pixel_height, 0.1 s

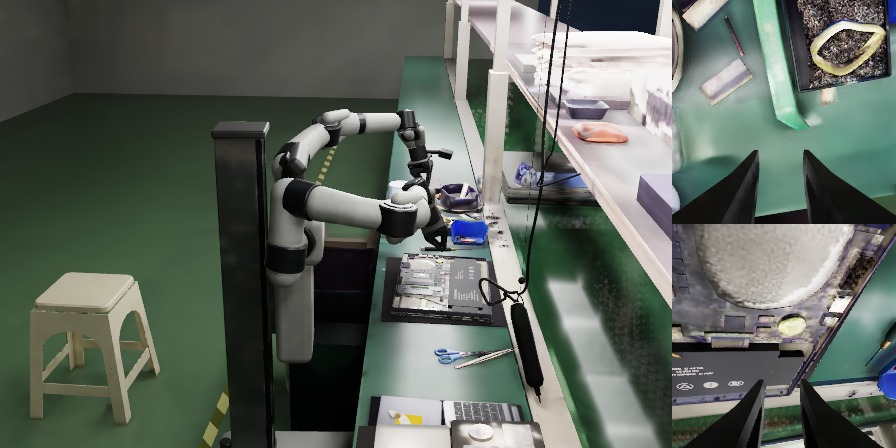R 295 757 1896, 41 89 18, -7 -17 98, 22. L 294 702 2295, 26 96 -7, -28 1 -96, 27. Base. Camera 832, 0 34 94, 100 0 0

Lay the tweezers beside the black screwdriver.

R443248076499499500500 L426185130500500500501 B500500500
